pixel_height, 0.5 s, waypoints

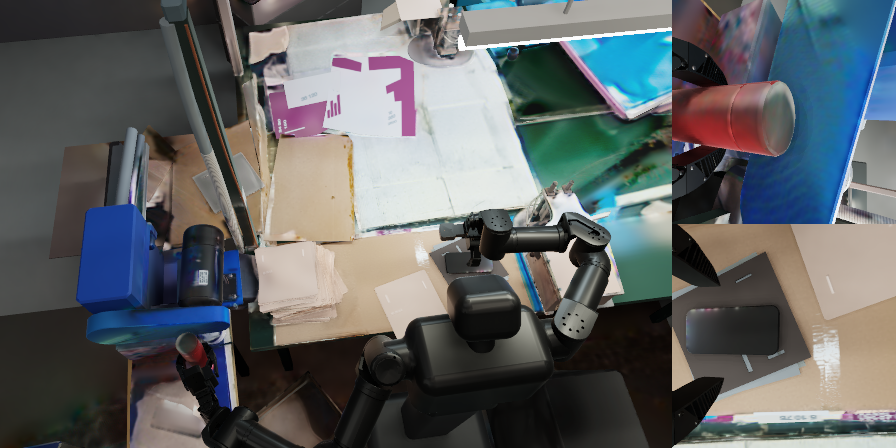R 444 1622 773, 0 100 0, -5 0 100, 94. L -441 1622 440, -40 34 85, 90 0 43, 65. Camera 1715, 0 88 48, 100 0 0

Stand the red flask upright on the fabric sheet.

R467253093500500500499 L193351111500500500485
